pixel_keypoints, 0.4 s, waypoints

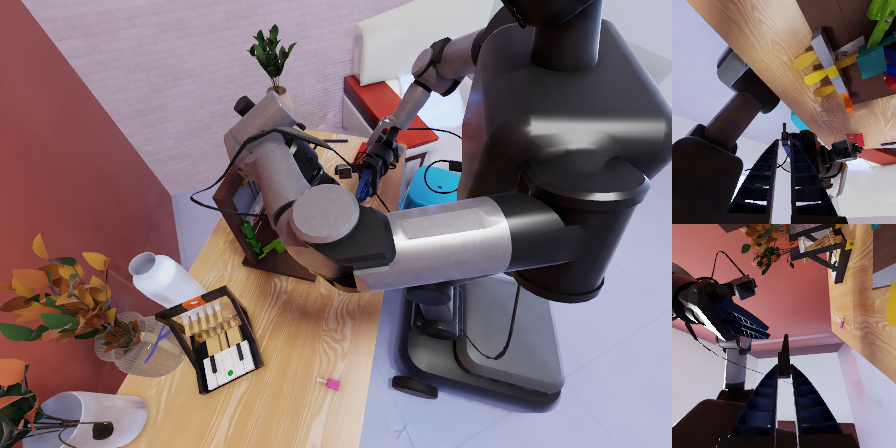R 63 -70 758, -38 67 -64, 11 72 68, 15. L 2 -60 702, 49 38 79, -61 -50 62, 14. Camera 796, -1 -56 -83

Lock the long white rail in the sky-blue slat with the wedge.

R536426500523457507523466493 L484449455508465465514475476
